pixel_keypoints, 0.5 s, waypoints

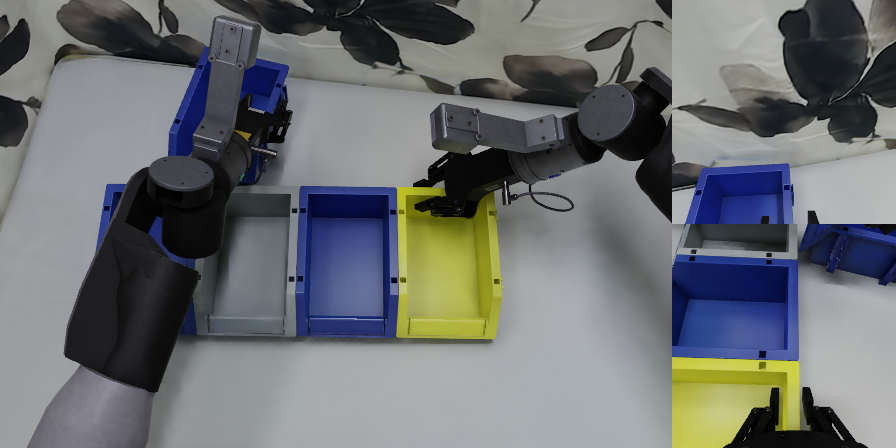R 114 -37 859, -68 26 69, 2 -93 37, 21. L -92 -151 857, 20 -51 84, 96 26 -7, 37. Camera 850, 0 -38 -93

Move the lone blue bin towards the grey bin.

R679378449594464443592401454 L398381500452333500405315500
